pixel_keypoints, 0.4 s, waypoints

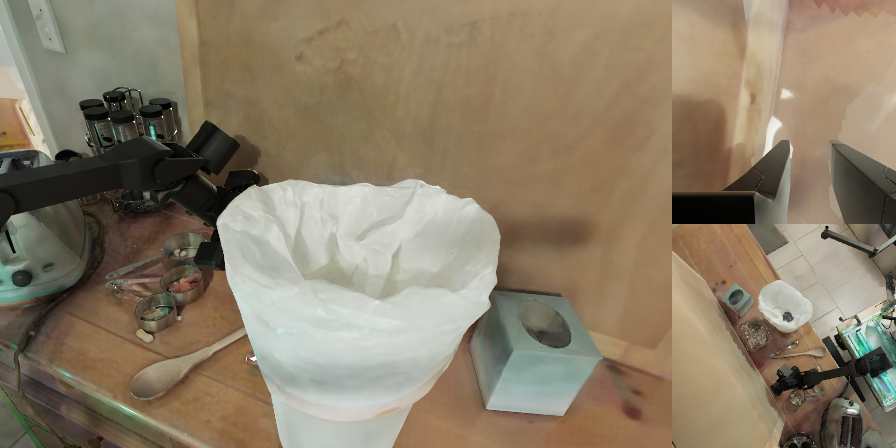R -155 23 754, 45 47 76, -23 88 -41, 15. Camera 540, 7 -82 -57

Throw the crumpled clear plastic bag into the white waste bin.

R348423371408456388408472396
